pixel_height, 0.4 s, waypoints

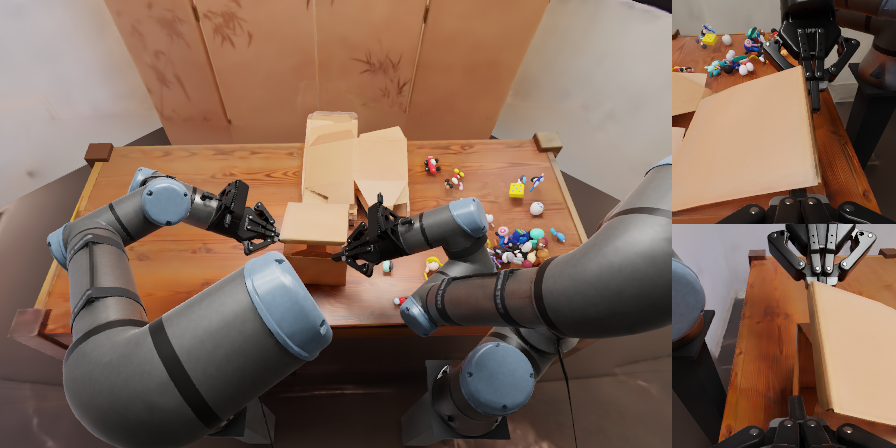R 5 823 425, -82 57 1, 2 0 100, 1. L -116 804 461, 82 57 -4, -5 0 -100, 0. Camera 983, 0 85 53, 100 0 0

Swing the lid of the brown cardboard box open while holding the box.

R338258158500500499499 L283226210500500499501
